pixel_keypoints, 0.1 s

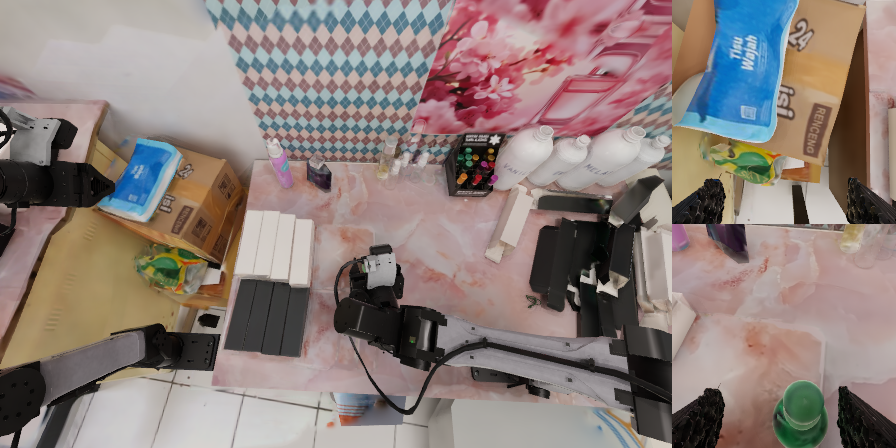R 73 83 612, -12 -59 80, 99 -13 5, 58. L -427 -66 479, 4 -9 100, 100 4 -3, 59. Camera 712, -2 -37 -93

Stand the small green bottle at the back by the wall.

R547612499524562530562563513 L174438500282445500235443500
